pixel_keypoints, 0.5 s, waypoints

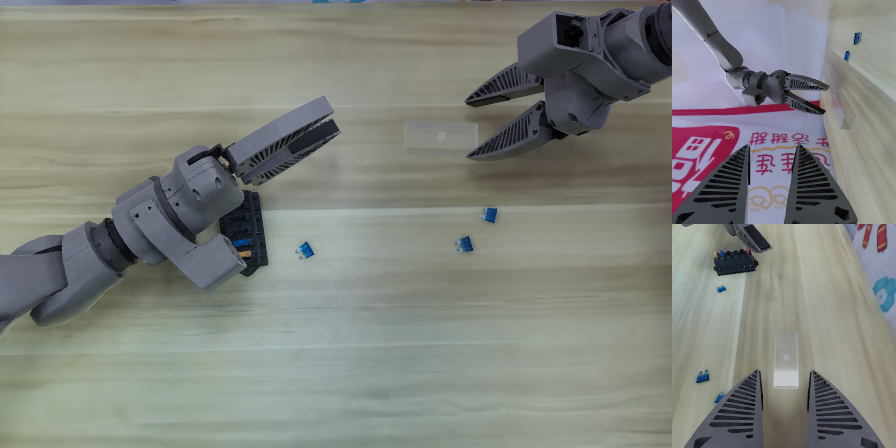R 175 -118 796, -52 22 82, 3 -96 27, 62. L -16 -109 700, 86 -52 -1, 11 16 98, 60. Base. Camera 786, 2 -26 -96

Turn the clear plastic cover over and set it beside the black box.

R702304525627399525626317520 L390434500490366503479329496 B500500500
